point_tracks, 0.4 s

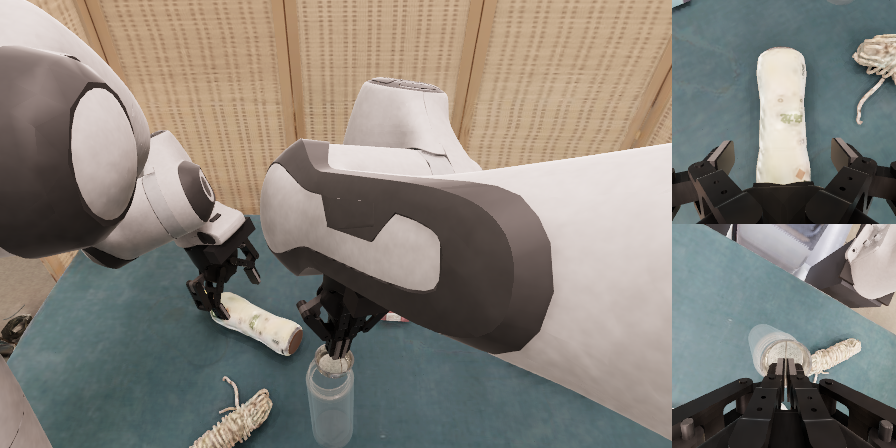R 3 152 563, -18 83 52, -90 8 -43, 2. L -177 136 824, 32 80 51, -48 60 -64, 85. Camera 750, -2 -74 -68
0: (357.5, 269.9, 0.500)
1: (346.2, 342.0, 0.567)
2: (330.3, 345.5, 0.558)
10: (210.5, 247.8, 0.763)
11: (222.5, 318.5, 0.790)
12: (257.2, 278.4, 0.858)

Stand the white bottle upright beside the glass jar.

0: (359.1, 272.9, 0.500)
1: (347.1, 345.0, 0.567)
2: (332.8, 348.2, 0.559)
10: (211.0, 248.5, 0.764)
11: (222.7, 319.1, 0.792)
12: (257.5, 279.1, 0.859)
